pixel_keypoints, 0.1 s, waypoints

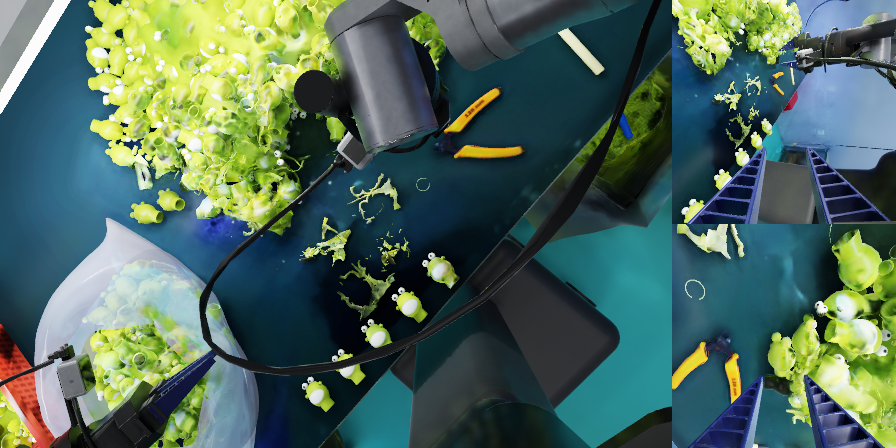R 108 -175 688, 22 -10 97, -73 -68 9, 43. L -158 166 601, 71 -68 20, 21 -7 -98, 41. Camera 763, -19 8 -98

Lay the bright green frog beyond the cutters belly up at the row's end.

R573297514593338512563297511 L295814501371710505373696497
